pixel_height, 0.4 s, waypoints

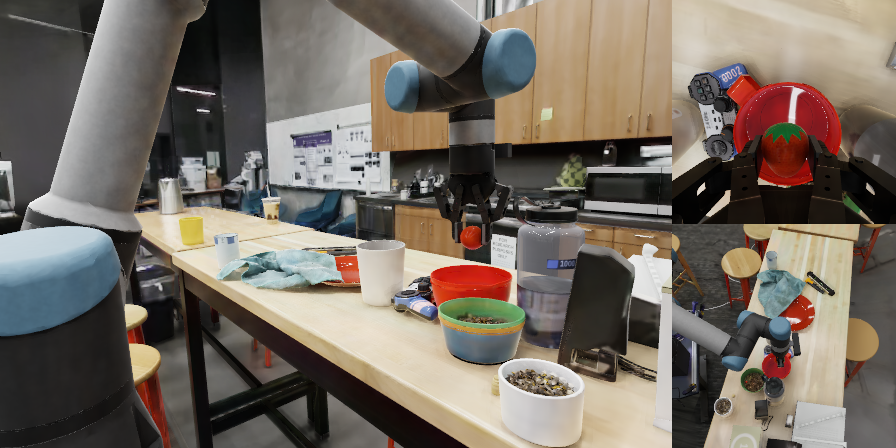R 234 140 713, 0 100 0, 79 0 -62, 38. Camera 291, -1 15 99, 100 5 0

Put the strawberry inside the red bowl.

R471264100500500500462
